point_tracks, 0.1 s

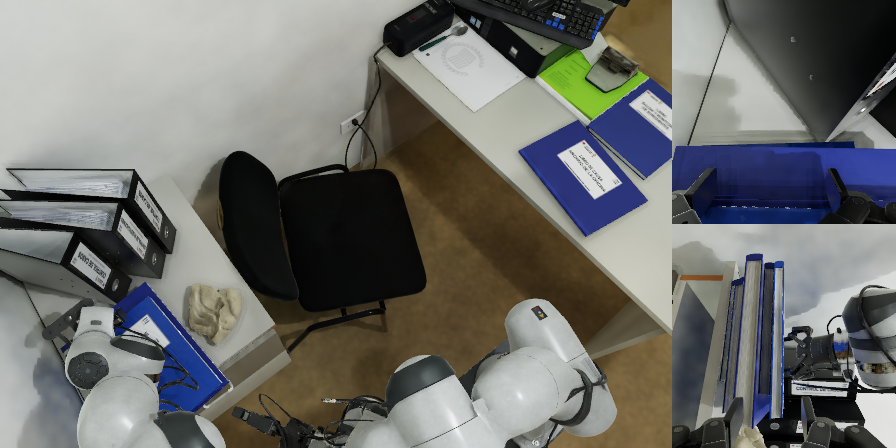R -221 431 1218, -93 -35 15, 0 -38 -92, 52. L -579 254 1294, -37 -4 93, 73 -63 26, 89. Camera 1358, 0 -39 -92
0: (287.0, 433.8, 1.201)
1: (241.7, 413.3, 1.251)
2: (236.4, 411.5, 1.185)
10: (95.2, 340.7, 1.182)
11: (116.6, 313.4, 1.308)
12: (78.3, 344.0, 1.279)

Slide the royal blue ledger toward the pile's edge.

0: (286.9, 433.8, 1.200)
1: (241.6, 413.4, 1.251)
2: (236.3, 411.5, 1.185)
10: (105.9, 354.6, 1.177)
11: (126.8, 326.5, 1.303)
12: (88.4, 357.3, 1.274)
